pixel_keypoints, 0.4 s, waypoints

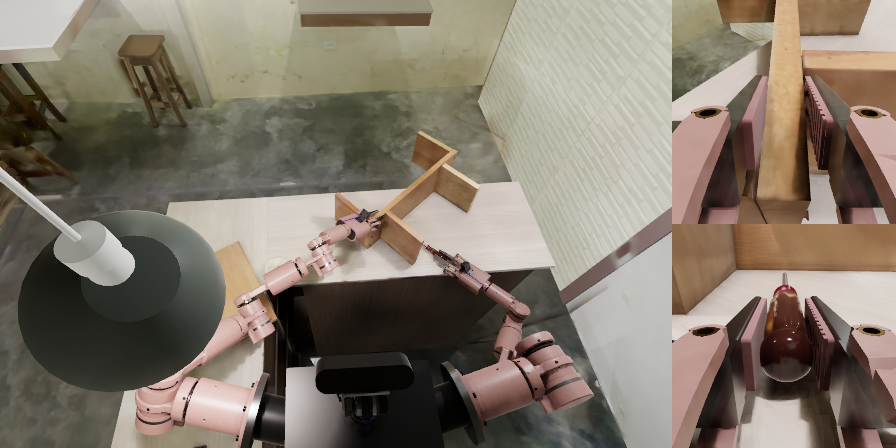R 399 121 1392, -69 -52 50, 71 -60 37, 21. L 151 -31 1304, 64 -26 72, 70 60 -39, 21. Camera 1260, -1 -54 -84

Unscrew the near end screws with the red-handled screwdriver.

R630574500598555497608539503 L523502499545490502540485496
